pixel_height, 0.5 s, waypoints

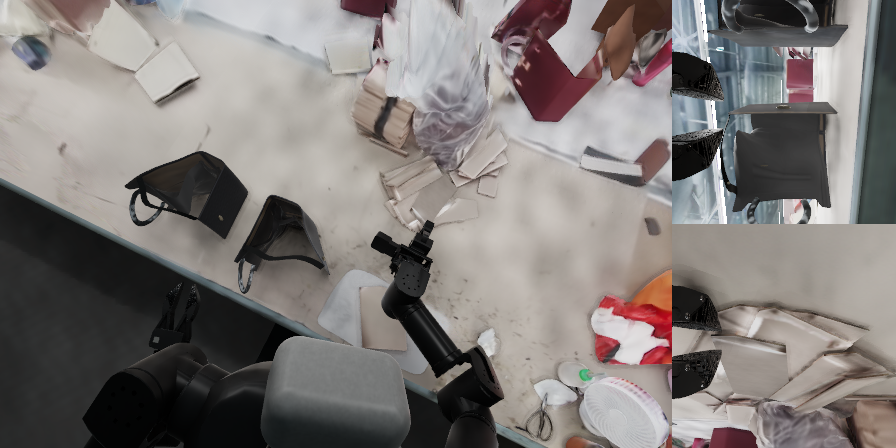R 295 1099 359, 39 59 71, 29 -81 51, 19. L -399 965 143, 18 0 98, -98 0 18, 27. Camera 1117, 0 95 32, 100 0 0

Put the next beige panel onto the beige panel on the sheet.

R428225019500500500481 L187287152500500500501
